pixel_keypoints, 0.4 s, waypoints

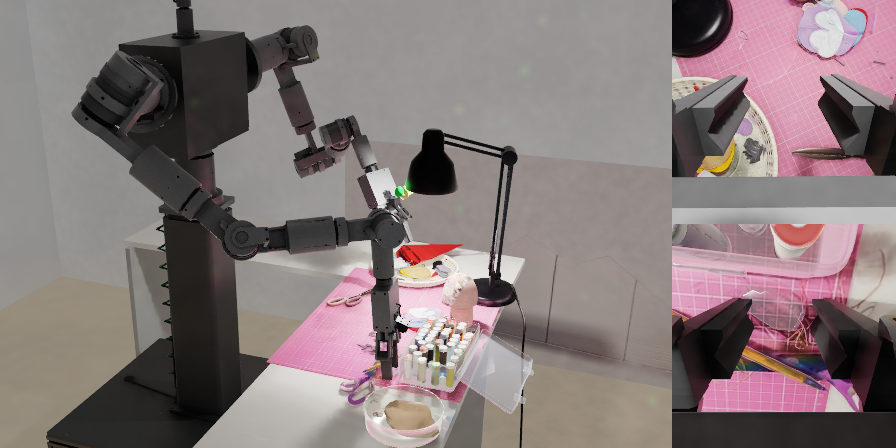R 121 324 1742, 8 95 30, -30 31 -90, 40. L 176 48 2111, 37 92 -8, -72 23 -65, 49. Camera 922, 0 -94 -34

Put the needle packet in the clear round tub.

R553641503560703505551725499 L548467501555532500572522503
